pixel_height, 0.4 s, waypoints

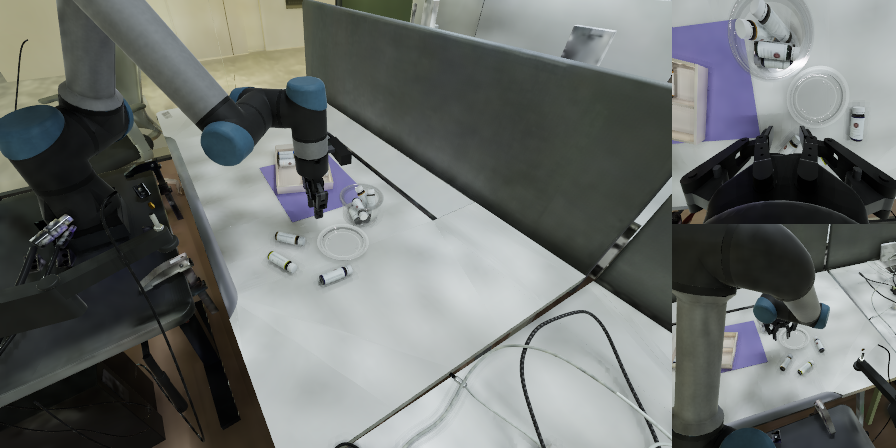R -52 490 621, 1 100 0, 38 0 -93, 42. Camera 583, 0 66 75, 100 0 0

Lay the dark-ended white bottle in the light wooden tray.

R335252080500490502501
